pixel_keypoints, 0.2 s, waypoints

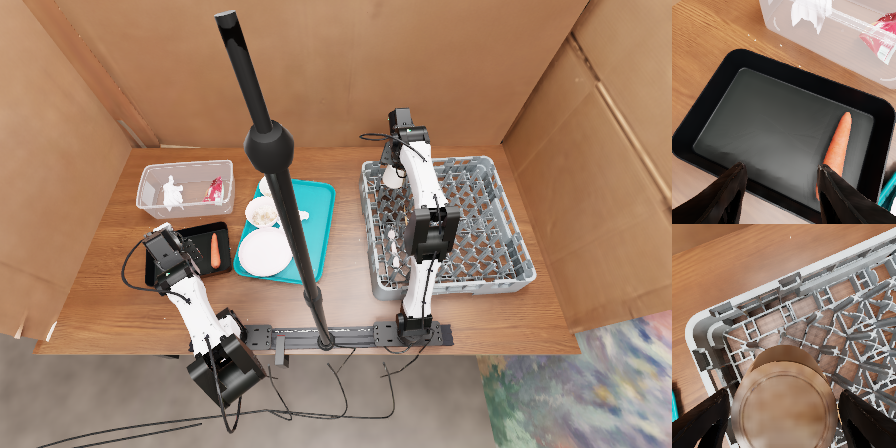R 201 -196 1011, 14 3 99, 94 32 -14, 59. L -450 81 909, -44 -16 89, 80 -52 30, 42. Camera 1018, 1 -48 -88

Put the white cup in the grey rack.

R585395533580410525590418526 L344559500354534499335550502
